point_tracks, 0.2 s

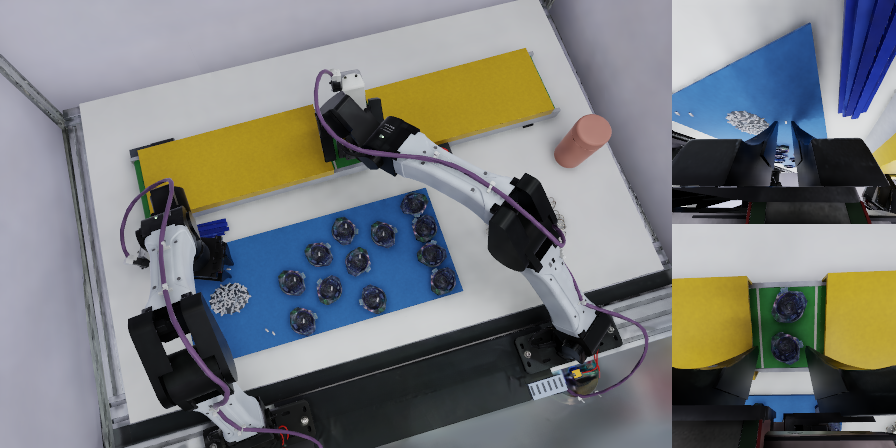R 25 -172 1084, -18 -38 91, 97 -24 9, 75. L -223 90 1055, 1 32 95, 6 -95 32, 21. Camera 1052, 0 -29 -96
0: (361.7, 155.5, 0.975)
1: (326.0, 145.4, 1.079)
2: (370.6, 135.0, 1.088)
10: (209.8, 253.1, 0.941)
11: (225.5, 259.2, 1.061)
12: (222.8, 278.9, 1.049)

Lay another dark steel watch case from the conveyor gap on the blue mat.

0: (364.0, 159.3, 0.988)
1: (330.5, 150.3, 1.096)
2: (374.7, 139.8, 1.102)
10: (209.8, 253.1, 0.941)
11: (225.5, 259.1, 1.062)
12: (222.8, 279.0, 1.049)
